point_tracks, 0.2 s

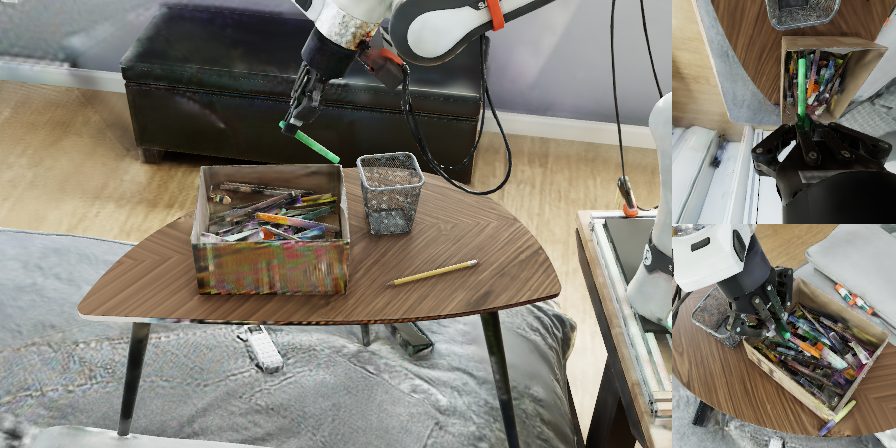R -70 -154 1378, -45 72 53, 7 61 -79, 12. Camera 960, 1 -77 -63
0: (324.8, 62.1, 1.315)
1: (290.7, 119.8, 1.391)
2: (291.2, 130.6, 1.366)

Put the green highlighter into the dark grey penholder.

0: (352.0, 59.9, 1.320)
1: (309.5, 116.9, 1.385)
2: (310.4, 123.5, 1.369)
